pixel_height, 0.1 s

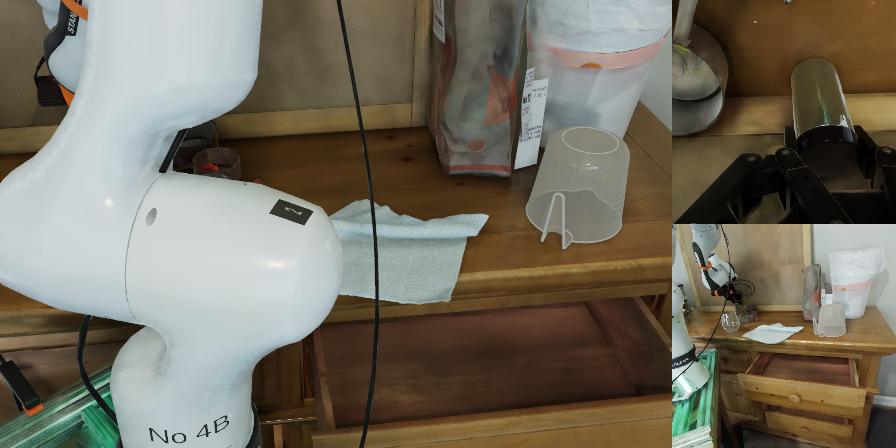R -343 530 1032, -6 89 45, -99 -1 -12, 44. Camera 604, 0 58 81, 100 0 0

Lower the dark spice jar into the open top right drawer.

R114112074500500500460
